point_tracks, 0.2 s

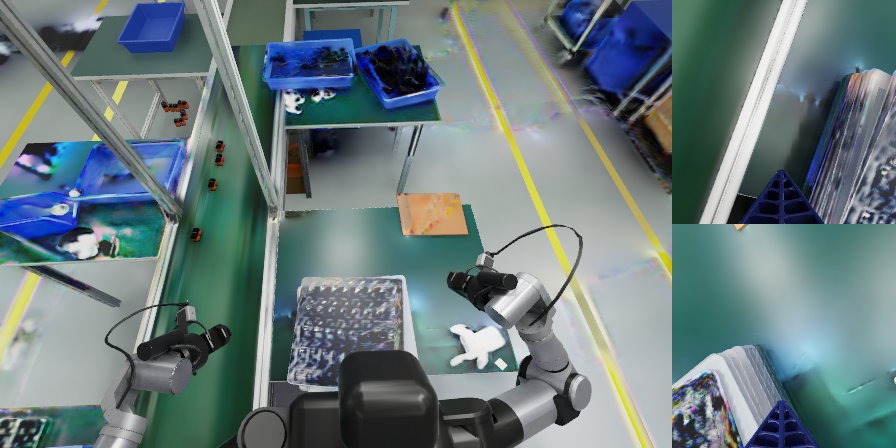R 356 190 971, -11 3 99, 84 53 8, 0. L -313 314 907, 17 1 99, 84 -53 -14, 0. Camera 1243, -1 -50 -87
0: (472.5, 293.0, 0.851)
1: (448.7, 283.9, 0.970)
2: (453.9, 287.3, 0.971)
10: (203.3, 348.6, 0.789)
11: (230.3, 331.0, 0.906)
12: (224.8, 334.3, 0.908)

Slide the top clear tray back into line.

0: (473.5, 293.8, 0.846)
1: (449.0, 288.0, 0.964)
2: (453.9, 292.4, 0.964)
10: (206.8, 342.7, 0.792)
11: (233.3, 329.0, 0.909)
12: (228.3, 333.5, 0.910)
